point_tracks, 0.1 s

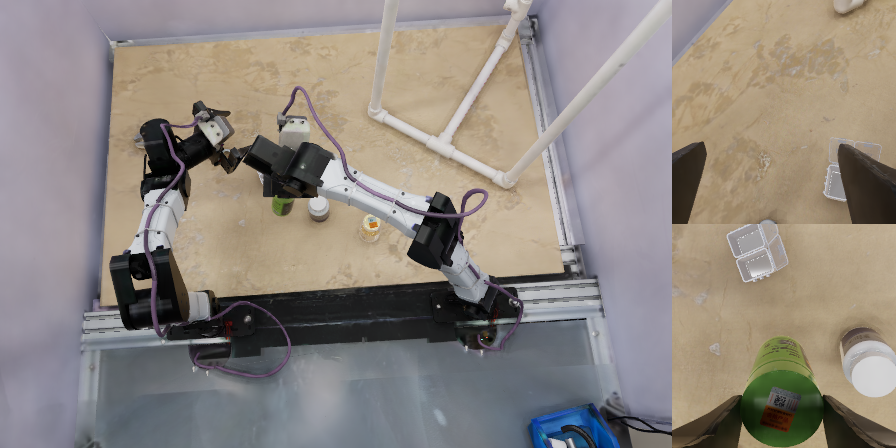R -108 -79 1113, -19 -16 97, 98 0 19, 49. L -216 -205 1128, 74 -55 39, 59 81 1, 86. Camera 1215, -1 -27 -96
0: (291.9, 192.7, 0.997)
1: (270.0, 187.1, 1.107)
2: (301.8, 187.5, 1.120)
10: (190.9, 157.7, 1.080)
11: (251.8, 150.1, 1.128)
12: (223.1, 111.0, 1.127)

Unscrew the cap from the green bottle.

0: (307.2, 171.7, 0.971)
1: (284.8, 165.4, 1.077)
2: (296.3, 167.5, 1.087)
10: (190.9, 157.7, 1.080)
11: (251.9, 150.3, 1.128)
12: (223.0, 110.8, 1.127)
